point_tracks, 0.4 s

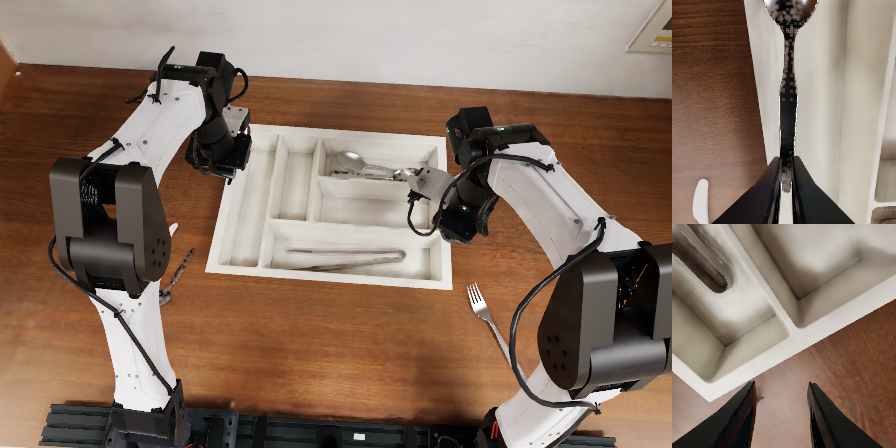R 203 10 768, 1 42 91, 60 -73 33, 34. L -197 -96 834, 1 37 93, 99 14 -7, 8. Camera 794, 2 -45 -90
0: (472.5, 196.5, 0.659)
1: (445.7, 241.2, 0.759)
2: (461.7, 218.1, 0.777)
10: (213.2, 137.0, 0.722)
11: (237.8, 173.6, 0.833)
12: (223.2, 171.6, 0.835)

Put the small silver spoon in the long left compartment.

0: (495.7, 226.6, 0.640)
1: (461.0, 268.0, 0.739)
2: (482.4, 247.5, 0.756)
10: (232.7, 149.5, 0.730)
11: (251.2, 182.7, 0.842)
12: (240.7, 182.0, 0.842)
